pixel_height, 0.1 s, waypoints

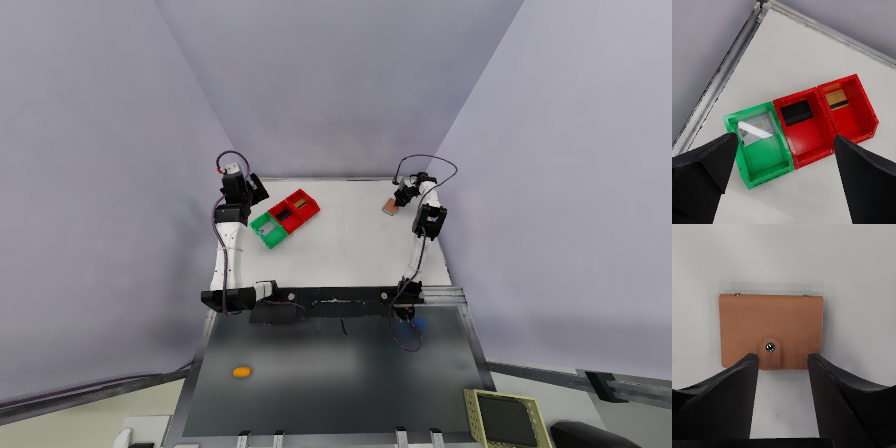R 368 890 692, -53 78 34, 54 1 84, 43. L -347 613 507, -28 48 83, 90 -17 40, 86. Camera 954, 0 86 51, 100 0 0

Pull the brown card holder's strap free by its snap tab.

R397201065500500501499 L253195341
